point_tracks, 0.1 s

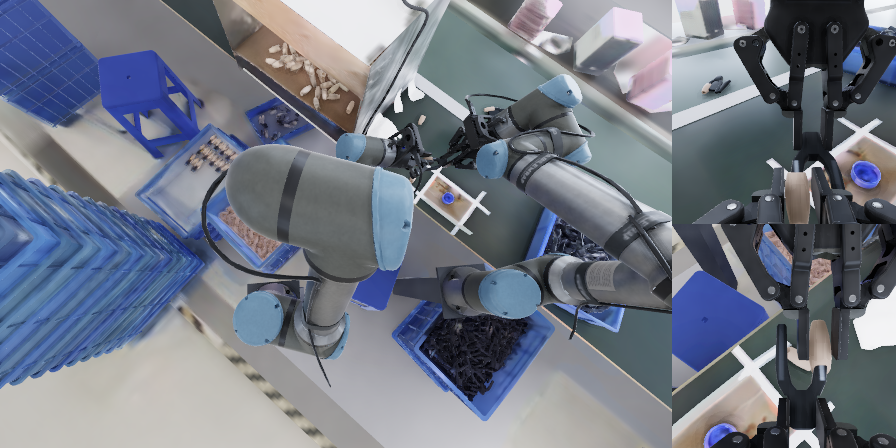R 342 -196 809, -47 26 85, -17 -96 20, 22. L 285 -202 805, 85 -5 53, 19 96 -21, 23. Camera 854, 5 -21 -98
0: (482.2, 140.5, 0.707)
1: (447.6, 167.1, 0.805)
2: (444.2, 154.8, 0.813)
10: (400.4, 155.2, 0.742)
11: (429.8, 165.1, 0.801)
12: (426.2, 152.5, 0.810)

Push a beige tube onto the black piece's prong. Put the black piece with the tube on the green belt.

0: (482.2, 140.5, 0.707)
1: (446.7, 163.9, 0.807)
2: (445.1, 158.0, 0.811)
10: (400.5, 155.3, 0.741)
11: (430.2, 166.0, 0.800)
12: (426.1, 151.8, 0.810)
